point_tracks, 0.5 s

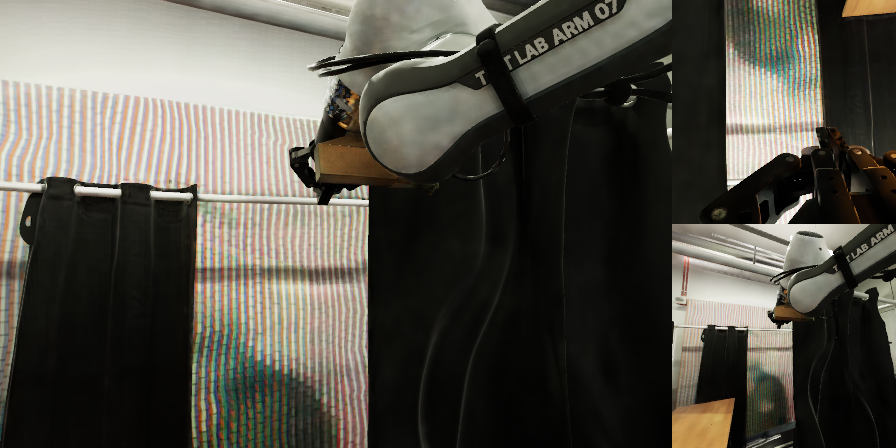R -19 -41 627, -26 55 79, -96 -3 -29, 0. Camera 522, -3 -99 15
0: (345.9, 136.9, 0.532)
1: (329.9, 196.0, 0.630)
2: (316.4, 195.3, 0.624)

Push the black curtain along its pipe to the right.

0: (420.2, 148.7, 0.582)
1: (394.4, 202.1, 0.679)
2: (382.8, 201.8, 0.673)
